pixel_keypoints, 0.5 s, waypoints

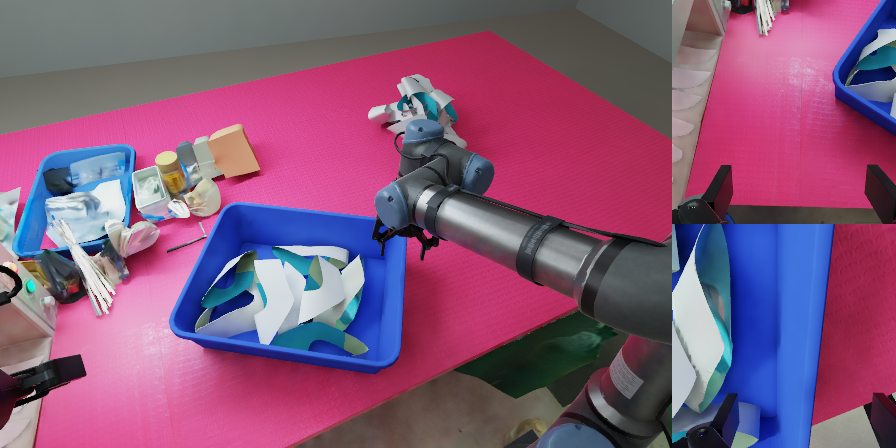R 156 76 949, -5 84 54, 99 11 -7, 87. L -375 204 499, -19 25 95, 90 -34 27, 87. Camera 943, 0 -67 -74

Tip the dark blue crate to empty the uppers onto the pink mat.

R570488520540548517587557512 L135594672236609616156639645
